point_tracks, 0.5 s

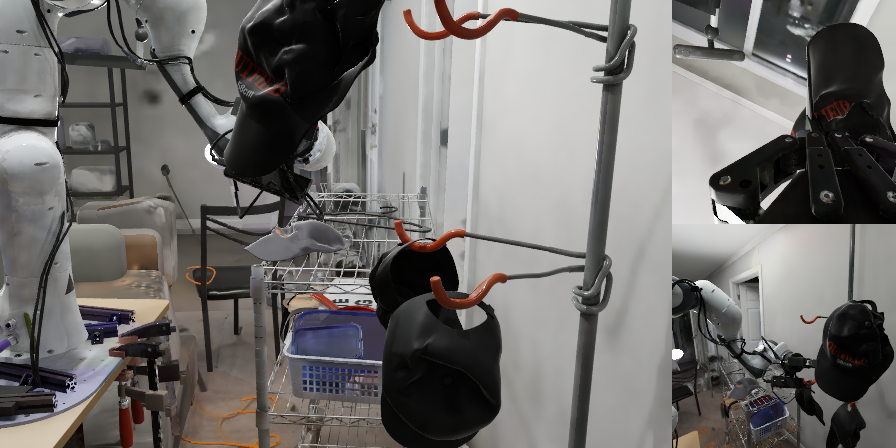R -102 -151 837, -20 -5 -98, 92 34 -20, 4. Camera 417, 0 -97 -23
0: (282.7, 125.9, 0.955)
1: (248.7, 104.7, 0.840)
2: (265.3, 110.3, 0.835)

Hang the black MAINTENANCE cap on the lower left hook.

0: (324.6, 136.5, 1.007)
1: (305.4, 113.2, 0.890)
2: (318.8, 118.0, 0.887)
